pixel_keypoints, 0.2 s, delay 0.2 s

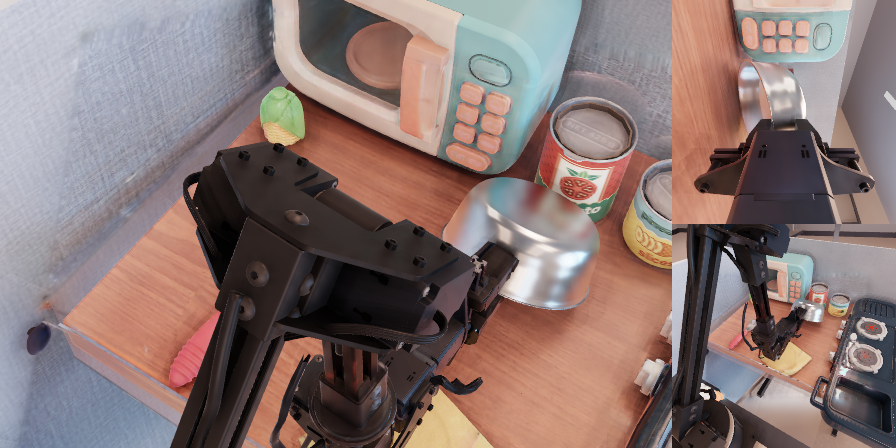R 107 35 651, 59 -65 47, 1 -58 -81, 24. Camera 613, 0 -59 -81

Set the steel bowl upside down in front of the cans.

R558739467639625509663528491
